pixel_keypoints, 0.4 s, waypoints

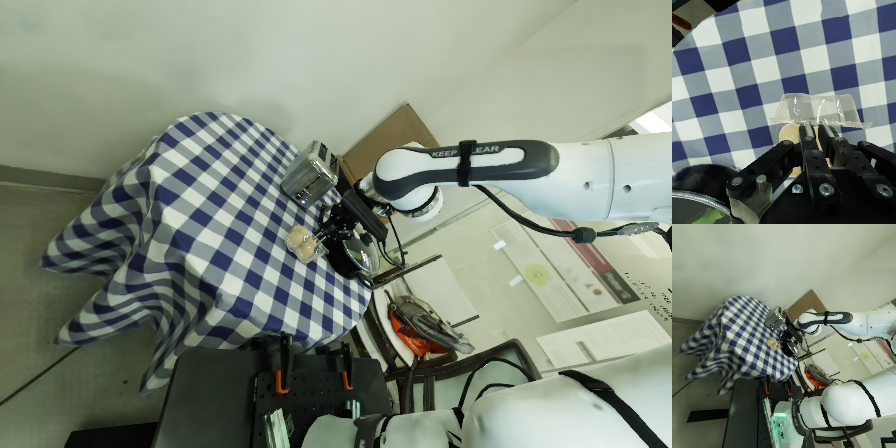R -50 38 620, -74 60 32, -67 -70 -25, 12. Camera 461, 73 -52 -45

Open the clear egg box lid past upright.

R511493456482539462472524459
